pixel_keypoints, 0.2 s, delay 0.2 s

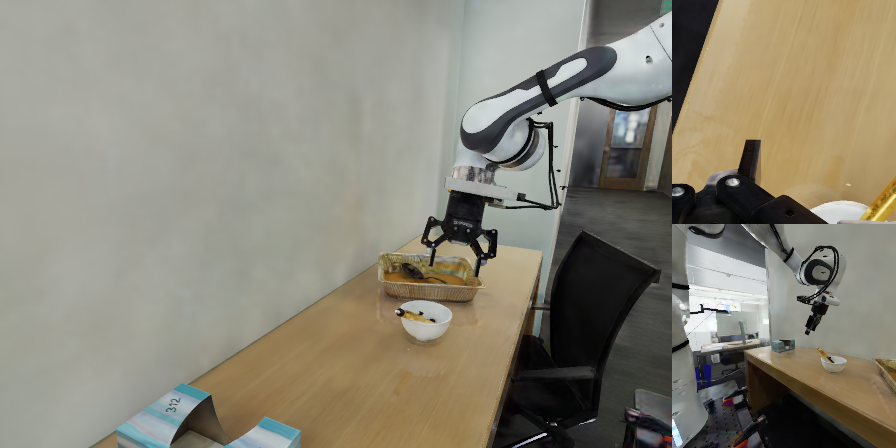R 241 100 822, -24 96 -15, -96 -21 21, 87. Camera 499, 1 -97 -23

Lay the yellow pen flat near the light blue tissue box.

R606511593613593574571575619
